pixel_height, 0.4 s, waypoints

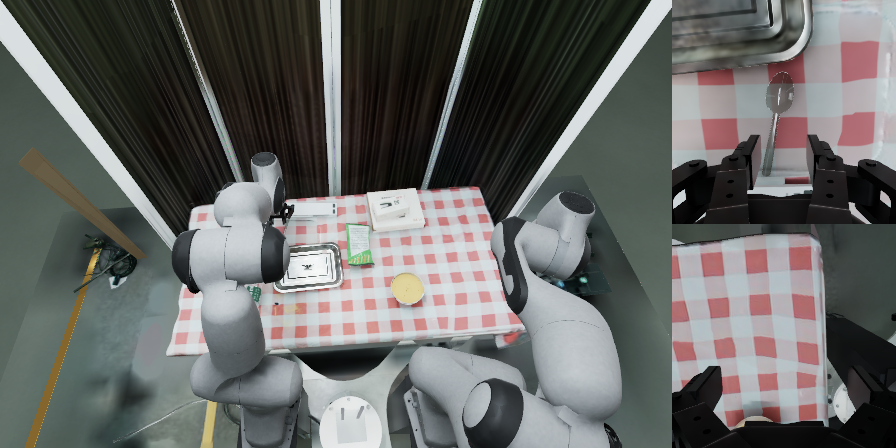R 485 959 428, 0 100 -3, 0 -3 -100, 85. L -225 1136 719, -2 100 0, -100 -2 -1, 32. Camera 1246, -1 85 52, 100 1 0

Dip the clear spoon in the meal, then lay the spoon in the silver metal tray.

R514273288501500500500 L280219081500512498499
